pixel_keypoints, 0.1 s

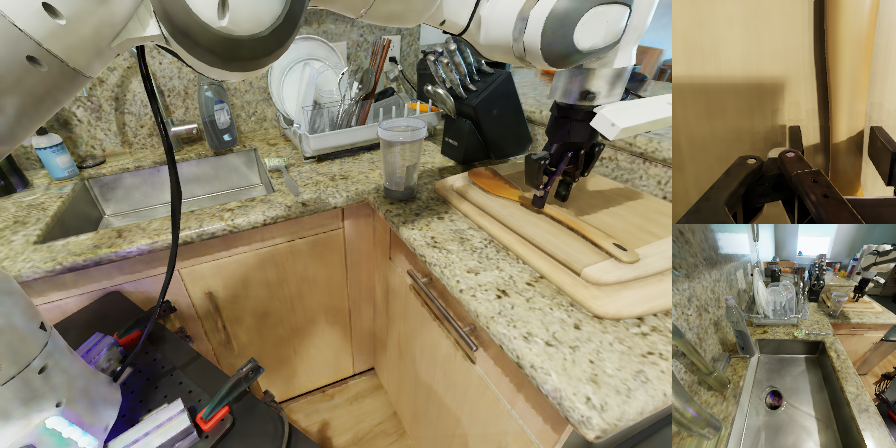R 376 -44 582, 8 83 56, -94 24 -23, 48. Camera 522, -7 -84 -55

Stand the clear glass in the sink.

R738338473730439473701450474
